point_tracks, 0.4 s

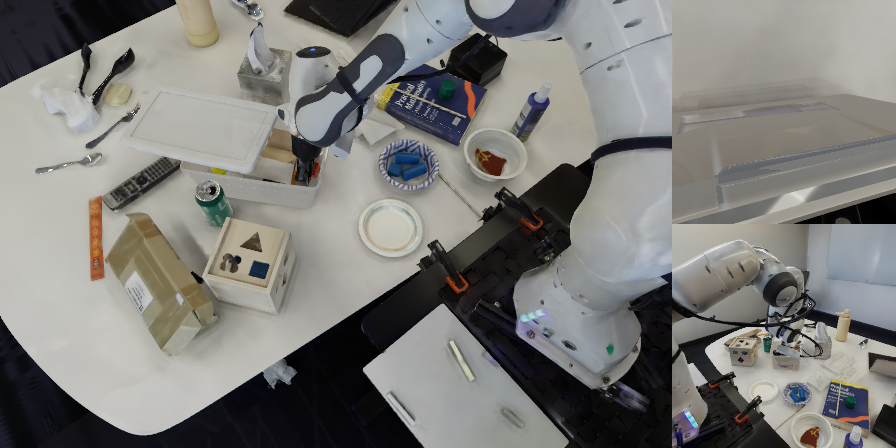R -77 -84 1115, -8 73 68, -15 67 -73, 0. Camera 978, 1 -46 -89
0: (306.5, 148.2, 1.034)
1: (305.4, 187.2, 1.123)
2: (303.7, 192.2, 1.108)

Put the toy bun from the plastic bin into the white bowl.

0: (305.9, 148.2, 1.037)
1: (303.4, 187.5, 1.125)
2: (301.8, 192.4, 1.110)
